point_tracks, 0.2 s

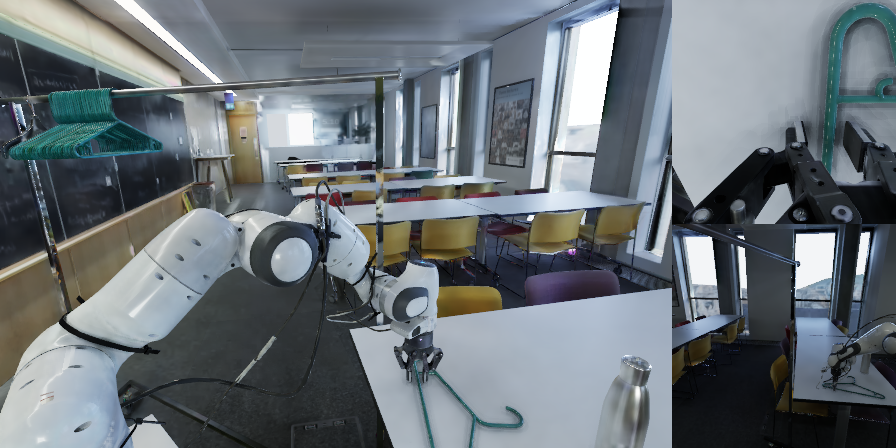R 227 432 924, 2 97 24, 100 1 -9, 35. Camera 670, -4 -97 -25
0: (418.7, 339.5, 0.895)
1: (406.9, 376.9, 0.926)
2: (426.8, 377.8, 0.922)

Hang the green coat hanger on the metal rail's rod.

0: (418.7, 339.5, 0.895)
1: (406.8, 376.9, 0.926)
2: (426.8, 377.8, 0.921)
